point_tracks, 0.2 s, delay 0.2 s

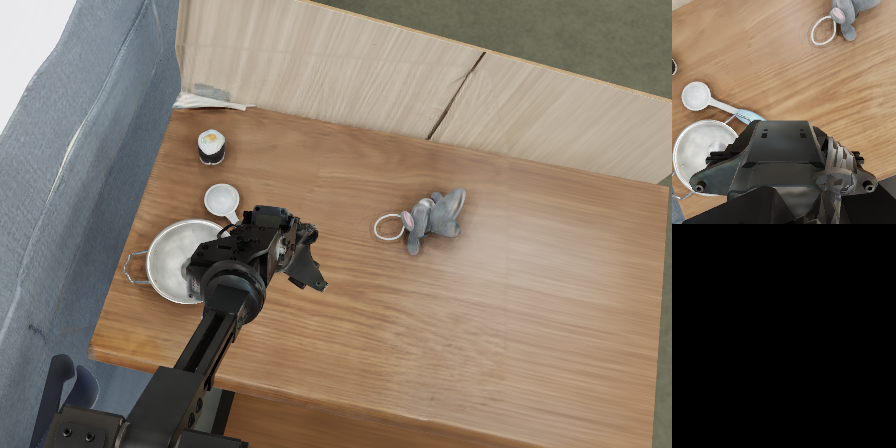R -47 35 838, 10 11 99, 81 57 -15, 36. Camera 883, 0 -42 -91
0: (265.9, 250.0, 0.719)
1: (265.4, 243.3, 0.842)
2: (311.3, 276.2, 0.834)

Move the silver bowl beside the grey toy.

0: (235.1, 252.7, 0.733)
1: (225.0, 250.9, 0.854)
2: (266.0, 288.9, 0.849)
